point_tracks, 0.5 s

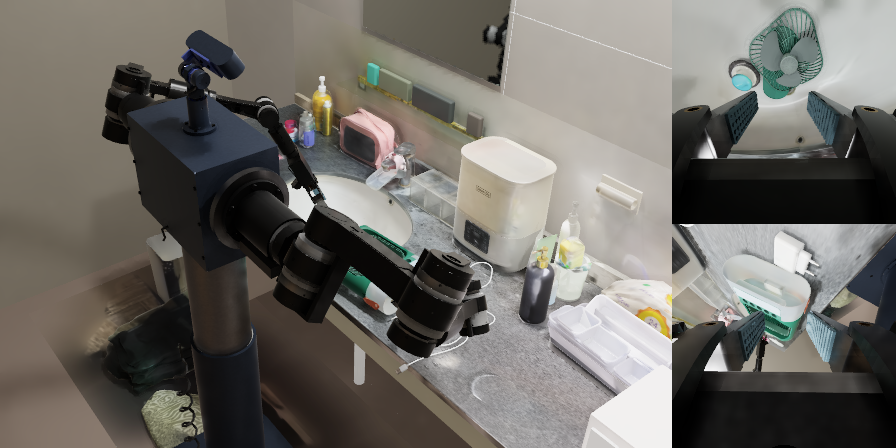R 160 153 1843, -27 9 96, -63 74 -25, 49. L -38 -62 2390, 44 69 57, -20 -55 81, 58. Camera 1310, 0 -83 -56
0: (422.2, 287.5, 1.728)
1: (411.7, 277.0, 1.851)
2: (394.2, 298.8, 1.834)
10: (305.7, 175.8, 2.321)
11: (321.4, 197.5, 2.421)
12: (326.0, 210.7, 2.358)

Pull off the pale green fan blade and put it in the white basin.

0: (422.1, 287.6, 1.728)
1: (411.9, 276.8, 1.852)
2: (394.0, 299.1, 1.834)
10: (300.0, 154.4, 2.272)
11: (316.1, 177.1, 2.373)
12: (320.8, 190.6, 2.308)
